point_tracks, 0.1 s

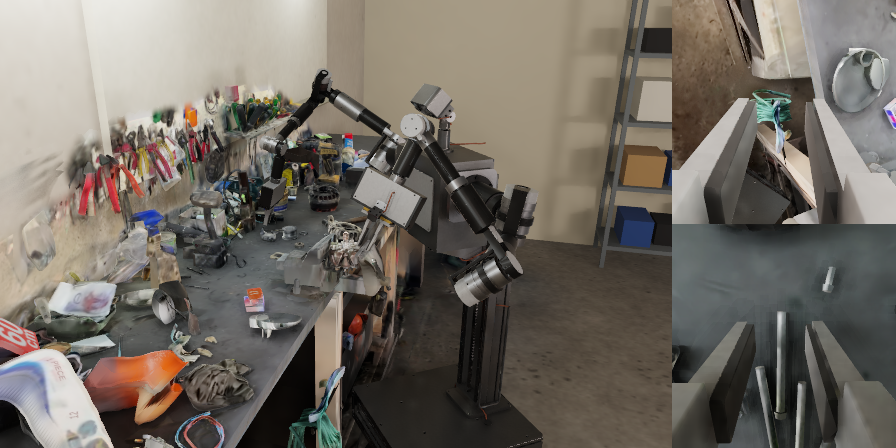R -263 -13 2261, -23 89 40, 26 -33 90, 20. L 69 45 1388, -43 87 23, -81 -48 32, 18. Camera 805, 0 -94 -34
0: (273.0, 192.1, 2.213)
1: (265.2, 222.5, 2.242)
2: (269.1, 219.0, 2.279)
10: (388.4, 198.0, 1.361)
11: (358.7, 239.1, 1.395)
12: (372.3, 247.2, 1.382)

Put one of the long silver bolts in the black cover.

0: (273.2, 193.9, 2.216)
1: (265.5, 224.1, 2.245)
2: (269.4, 220.7, 2.281)
10: (388.0, 198.7, 1.363)
11: (358.5, 239.9, 1.396)
12: (371.7, 247.7, 1.384)
